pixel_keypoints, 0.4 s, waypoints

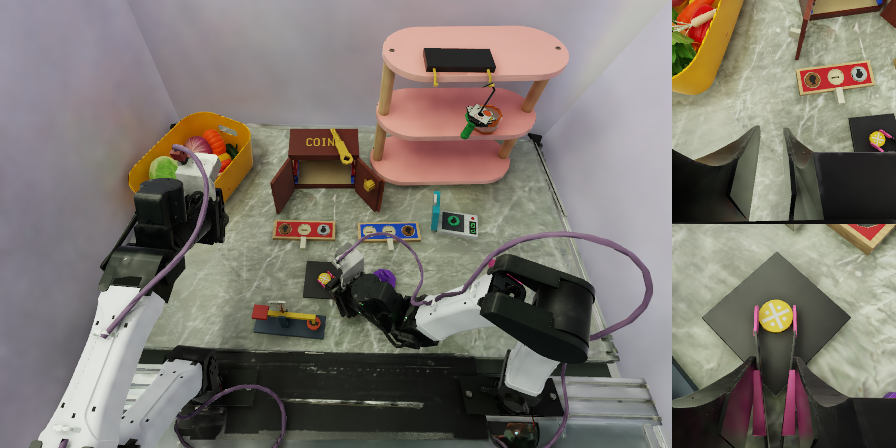R 4 149 880, -59 -30 75, 75 -55 37, 30. L -227 -15 742, 15 -44 89, 99 14 -10, 18. Camera 846, 1 -55 -83

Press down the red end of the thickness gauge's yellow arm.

R538623468495598474510579471 L354533500392491500375486500
